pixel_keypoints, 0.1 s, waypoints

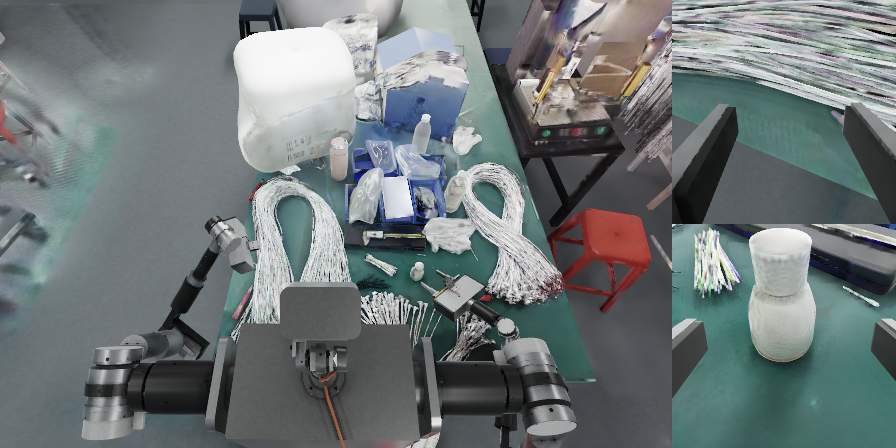R 330 189 1354, -56 -37 74, 79 -51 34, 65. L -278 108 1293, 13 36 93, 29 88 -38, 44. Camera 1301, 0 -55 -84

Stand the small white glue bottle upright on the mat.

R621609502586592501602574499 L404533501419566499415535502
